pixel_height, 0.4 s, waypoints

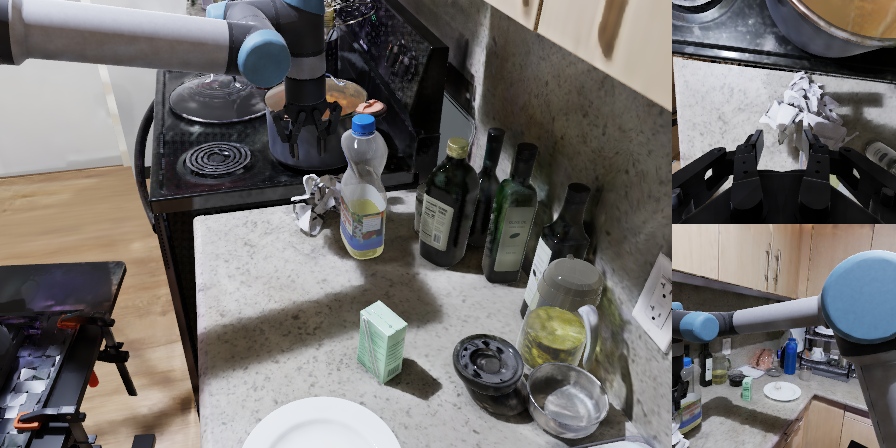R -56 541 967, 1 100 -1, 94 0 34, 42. Camera 719, 0 60 80, 100 0 0

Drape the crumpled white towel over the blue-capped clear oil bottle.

R309153172501529501500
